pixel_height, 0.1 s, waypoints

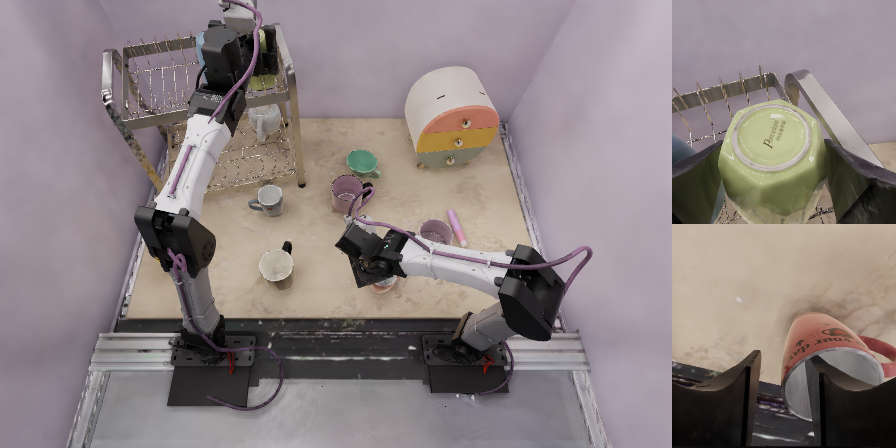R 88 884 341, -9 92 38, 95 -4 32, 36. L -178 529 746, 10 5 99, 99 2 -10, 78. Camera 954, 1 87 49, 100 -1 0

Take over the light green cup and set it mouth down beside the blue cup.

R370279065497498499464 L254047424499499498511
